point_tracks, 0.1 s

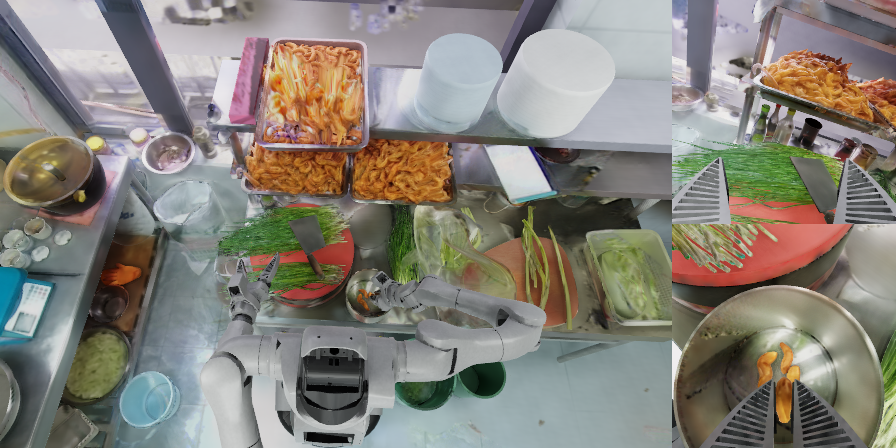R 150 279 1552, -27 18 95, 74 -60 32, 17. L -252 117 1322, 5 -64 76, 96 -18 -22, 119. Camera 1602, 2 -46 -89
0: (386.7, 295.8, 1.439)
1: (371.3, 299.1, 1.547)
2: (378.0, 292.9, 1.558)
10: (251.9, 287.2, 1.231)
11: (279.1, 256.0, 1.307)
12: (240.5, 262.7, 1.337)

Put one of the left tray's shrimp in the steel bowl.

0: (385.5, 298.7, 1.455)
1: (370.3, 301.9, 1.562)
2: (376.8, 295.8, 1.574)
